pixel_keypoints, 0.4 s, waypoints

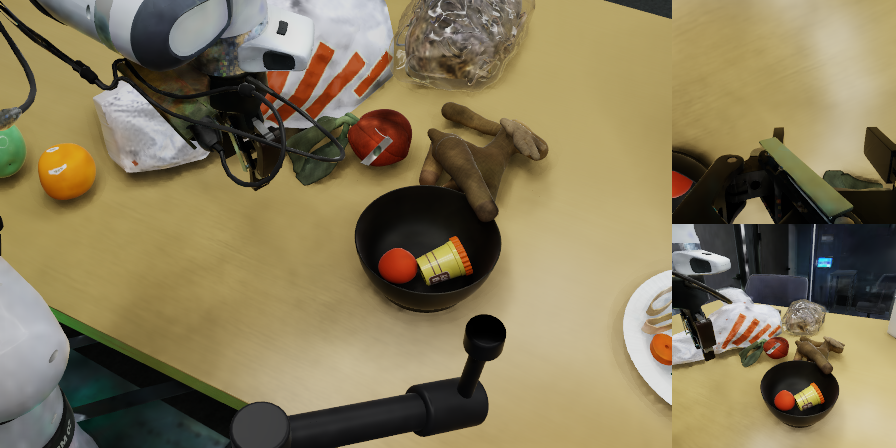R -106 -67 1045, 2 66 76, -61 -59 53, 58. Camera 863, 0 -66 -75

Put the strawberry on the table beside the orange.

R571362454571515456559443463
